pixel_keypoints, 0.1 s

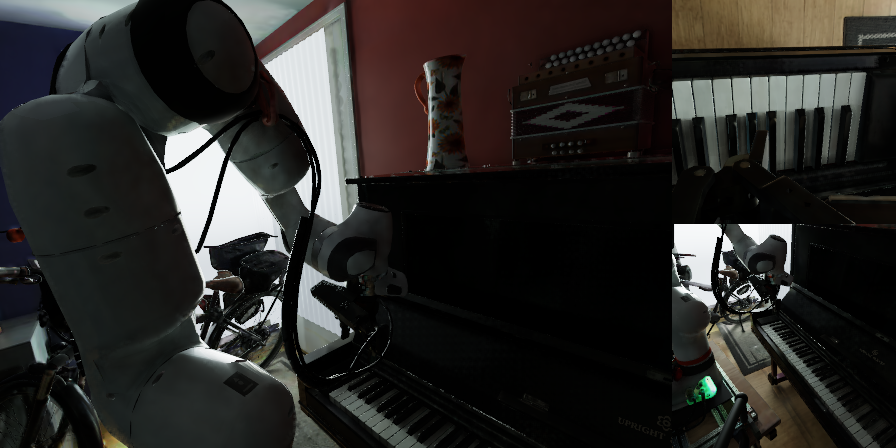R 50 289 757, -6 94 34, -61 -31 73, 88. Camera 597, -10 -98 -17

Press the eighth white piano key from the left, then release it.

R531667538540754531510709529
